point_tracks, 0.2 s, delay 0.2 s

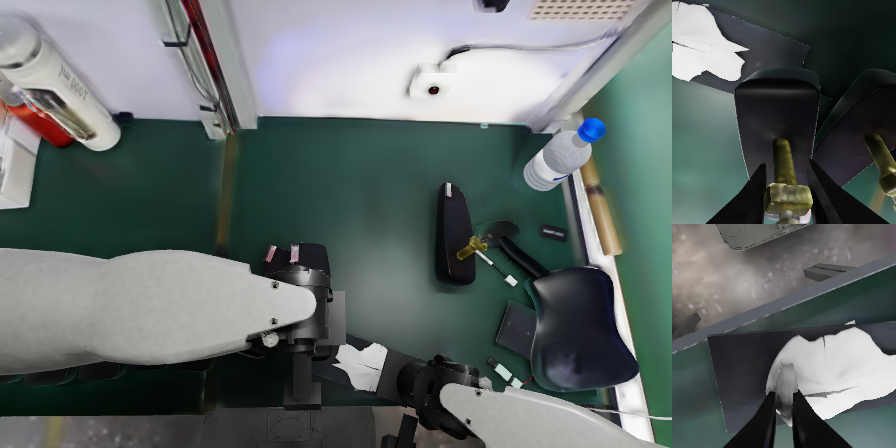R 94 248 646, -21 24 95, -92 -37 -11, 10. L -41 143 569, -2 30 95, -100 1 -3, 27. Camera 713, 3 -31 -95
0: (424.4, 386.5, 0.533)
1: (401.9, 378.5, 0.648)
2: (385.2, 372.5, 0.645)
10: (302.5, 316.0, 0.455)
11: (290.9, 323.1, 0.568)
12: (323.6, 322.6, 0.570)

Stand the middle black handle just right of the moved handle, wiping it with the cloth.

0: (424.6, 386.5, 0.535)
1: (402.4, 378.8, 0.650)
2: (387.1, 373.4, 0.647)
10: (302.2, 321.0, 0.471)
11: (300.4, 326.8, 0.585)
12: (313.9, 326.7, 0.586)
